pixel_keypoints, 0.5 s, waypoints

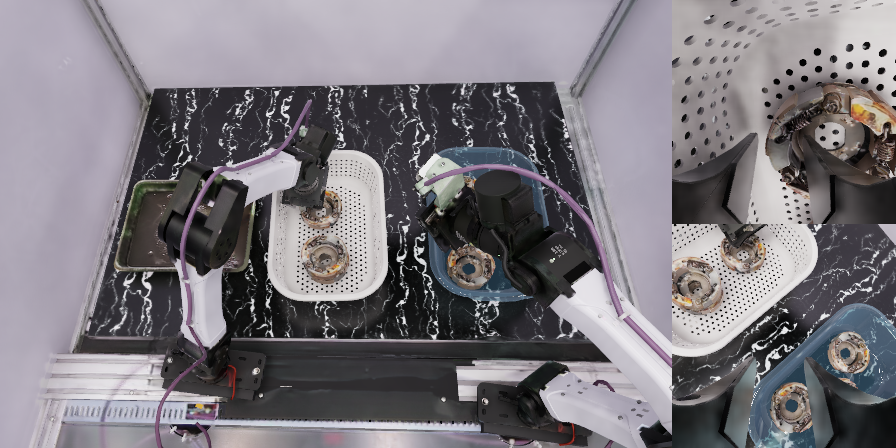R 161 -19 801, -52 -35 78, 65 -75 10, 41. L -74 -46 1102, -2 8 100, 99 15 1, 39. Camera 973, -4 -48 -88

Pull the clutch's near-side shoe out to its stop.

R650523500585502500606465500 L467447480475456482466454483
